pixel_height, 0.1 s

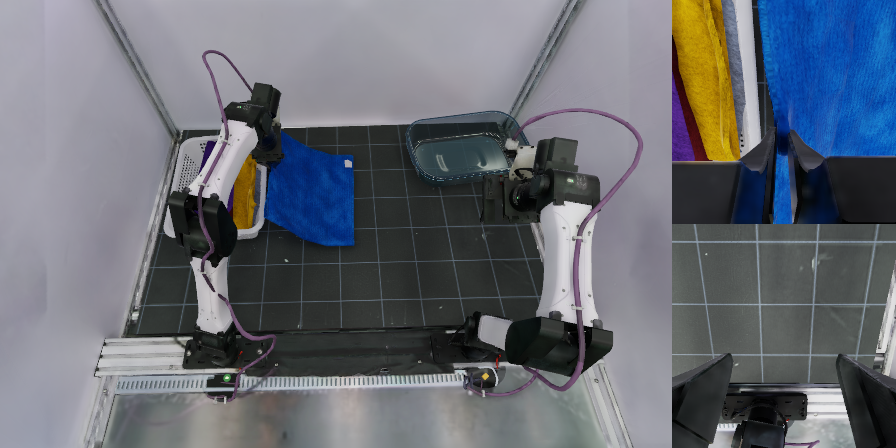R 369 714 425, -1 87 49, 100 -1 2, 86. L -182 774 636, -3 89 46, 100 1 5, 9. Camera 954, -1 87 50, 100 1 0

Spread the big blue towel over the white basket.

R504217240500500500500 L254154222506502499491
